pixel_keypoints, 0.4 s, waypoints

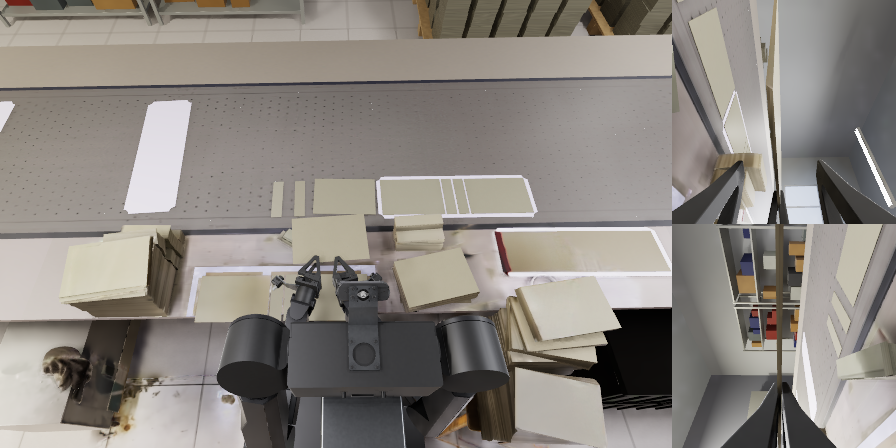R 6 109 1200, -28 -83 49, 0 51 86, 2. L -60 116 1193, 27 -83 48, 0 -50 -87, 48. Camera 1249, -1 -50 -86

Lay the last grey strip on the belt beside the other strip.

R514609500502553503502555497 L468609505480551517481558493
